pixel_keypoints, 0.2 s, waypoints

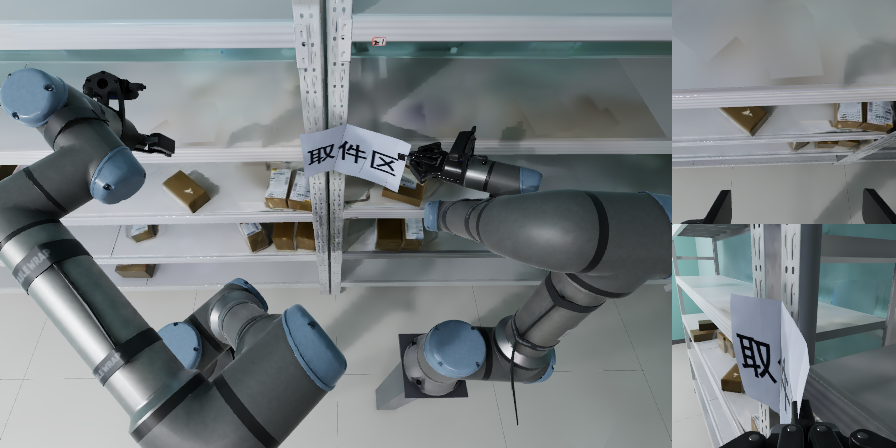R 174 -177 955, -86 -30 41, 47 -77 43, 3. L -401 -154 790, -1 4 100, 100 2 1, 88. Camera 1143, 1 -50 -86

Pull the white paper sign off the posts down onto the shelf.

R613415500566401501568395497
